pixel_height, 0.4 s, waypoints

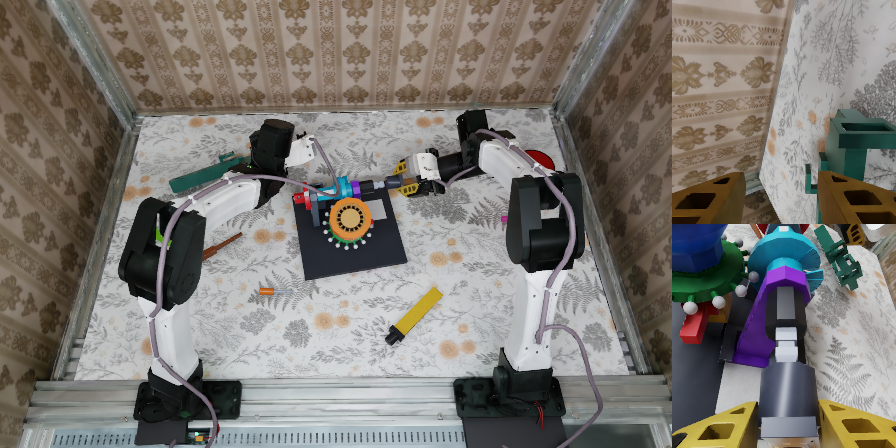R 118 845 591, -89 45 4, -16 -41 90, 27. L -170 825 678, -17 53 83, 22 84 -49, 35. Camera 965, -2 87 50, 100 2 0

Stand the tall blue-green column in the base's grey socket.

R400182116500500499473 L266162095496496502499
